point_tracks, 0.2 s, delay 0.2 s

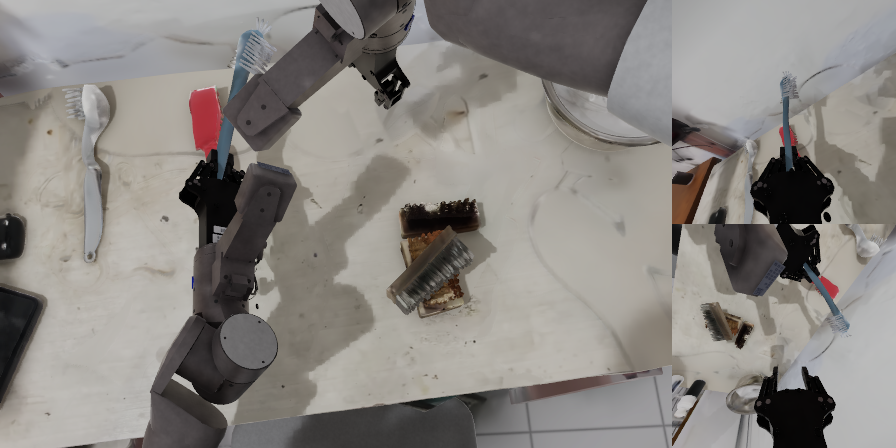R 33 -152 681, 3 8 100, -61 -79 8, 43. L -140 -76 799, -11 -80 59, 88 20 43, 12. Camera 850, -3 -31 -95
0: (370.5, 33.4, 0.561)
1: (387.2, 99.9, 0.678)
2: (349.6, 52.8, 0.684)
10: (220.9, 241.9, 0.728)
11: (232.4, 164.0, 0.806)
12: (207.4, 157.8, 0.792)

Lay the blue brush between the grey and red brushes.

0: (380.2, 64.2, 0.568)
1: (402.8, 136.6, 0.683)
2: (349.4, 72.5, 0.692)
10: (195.4, 241.3, 0.734)
11: (201.4, 172.4, 0.821)
12: (184.8, 171.3, 0.815)
